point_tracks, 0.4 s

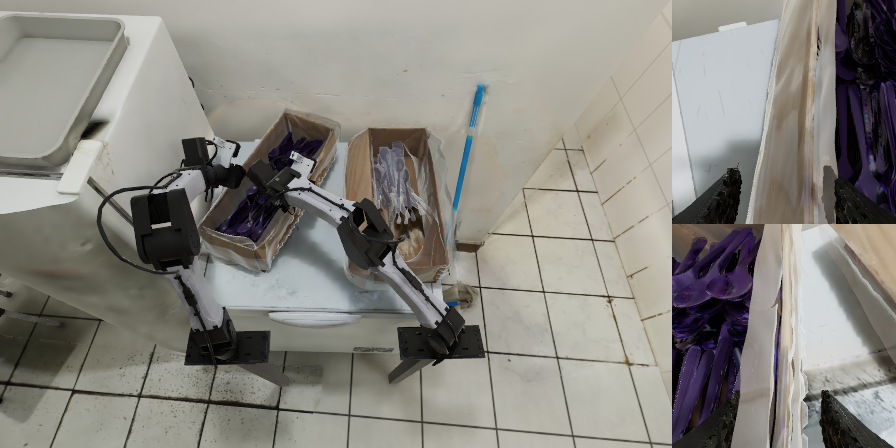R -92 -124 1076, 28 -30 91, 91 39 -16, 43. L -303 -161 1095, 28 -23 93, 93 29 -21, 46. Camera 1021, -2 -48 -88
0: (289.1, 191.3, 0.966)
1: (295.9, 178.7, 1.080)
2: (314.7, 186.6, 1.071)
10: (213.4, 175.2, 0.983)
11: (246.4, 174.2, 1.088)
12: (227.3, 168.6, 1.102)

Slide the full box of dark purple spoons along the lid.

0: (289.5, 190.6, 0.967)
1: (295.3, 177.6, 1.082)
2: (315.6, 185.6, 1.071)
10: (216.8, 175.2, 0.986)
11: (250.1, 175.0, 1.091)
12: (231.3, 168.1, 1.105)
